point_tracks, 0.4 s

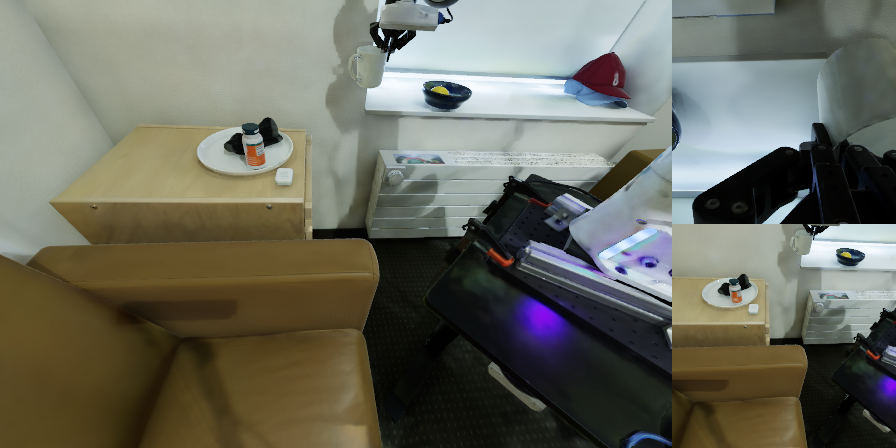R 151 -506 729, -5 26 96, -100 -4 -4, 8. Camera 353, 5 -69 -72
0: (397.8, 12.1, 0.614)
1: (390.5, 56.5, 0.730)
2: (381.4, 55.8, 0.729)

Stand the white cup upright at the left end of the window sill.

0: (454.6, 18.8, 0.620)
1: (440.8, 63.0, 0.734)
2: (434.1, 61.8, 0.736)
